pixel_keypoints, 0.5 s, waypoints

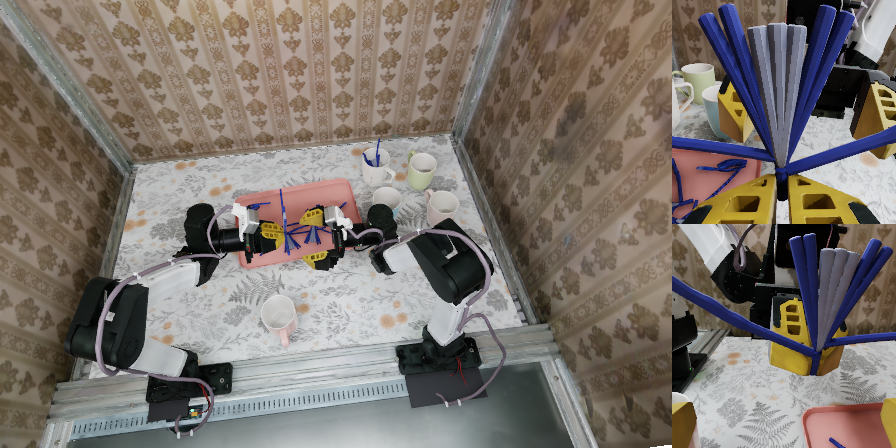R -73 37 884, -99 8 -9, -11 -85 51, 92. L -130 26 888, 98 -11 16, 18 78 -60, 3. Camera 961, -2 -54 -84

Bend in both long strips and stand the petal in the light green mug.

R518515498470553496467488500 L393527483446522479445513473
